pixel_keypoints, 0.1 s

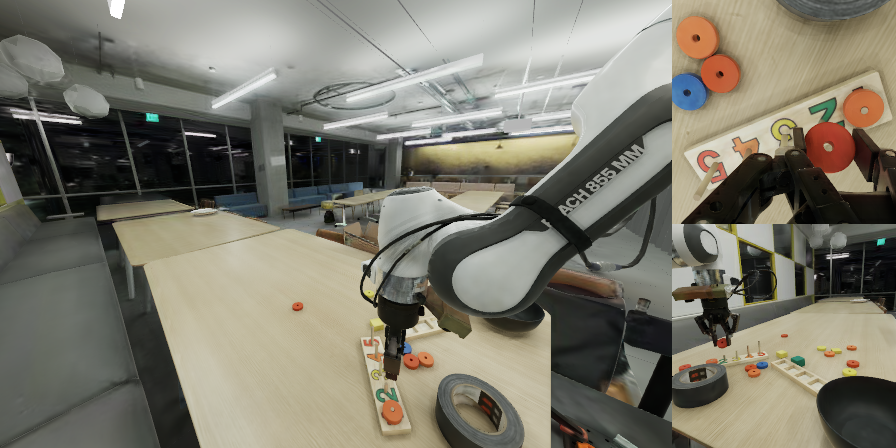R 113 279 421, 1 96 27, -35 26 -90, 37. Camera 460, -1 -97 -25

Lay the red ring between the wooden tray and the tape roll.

R562633495560706452559719529
